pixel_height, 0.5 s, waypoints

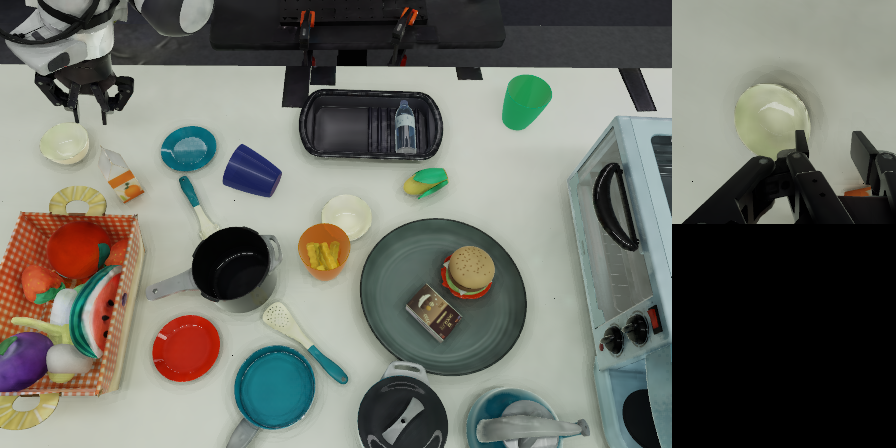R -411 662 543, -32 95 -4, 93 32 16, 38. Camera 749, 0 89 45, 100 0 0

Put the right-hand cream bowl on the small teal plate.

R087118086498499500501
